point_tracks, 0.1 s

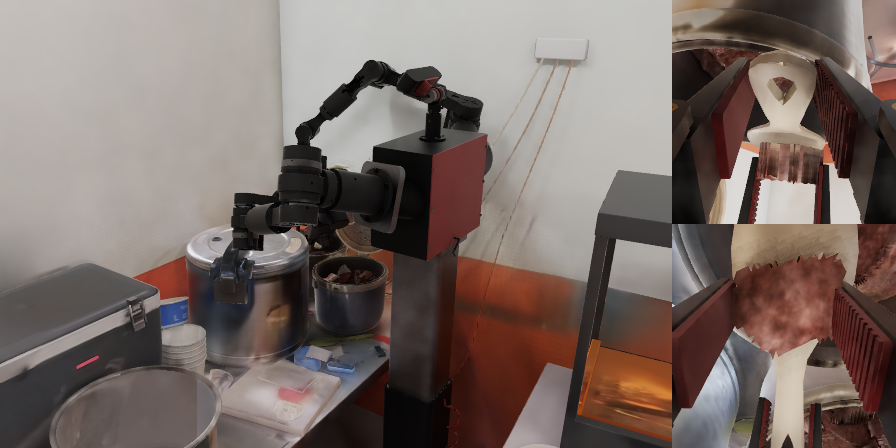R -113 21 2213, 0 94 34, 93 -12 33, 47. L -71 82 2136, -16 45 88, -93 22 -28, 32. Camera 1045, 0 -94 -34
0: (304.8, 198.4, 2.172)
1: (296.6, 230.7, 2.201)
2: (314.0, 228.5, 2.224)
10: (320.5, 232.3, 2.031)
11: (309.0, 248.7, 2.129)
12: (322.7, 245.3, 2.144)

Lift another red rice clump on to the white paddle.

0: (304.9, 196.8, 2.170)
1: (294.1, 229.5, 2.196)
2: (316.8, 226.6, 2.226)
10: (320.5, 232.3, 2.031)
11: (313.2, 247.7, 2.134)
12: (318.6, 246.4, 2.139)
